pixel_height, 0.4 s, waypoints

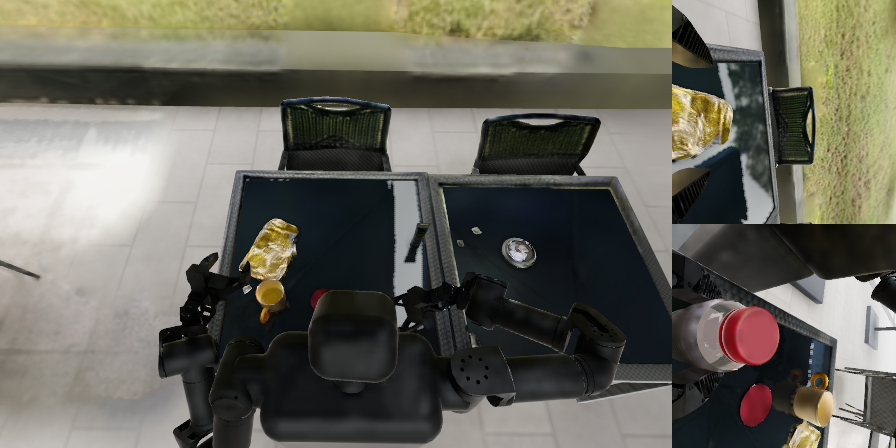R 135 1111 321, -79 57 -21, -24 2 97, 59. L -300 994 489, 27 30 91, 96 -2 -28, 94. Camera 1223, 0 86 52, 100 0 0

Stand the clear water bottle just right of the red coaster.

R378319121501507501490
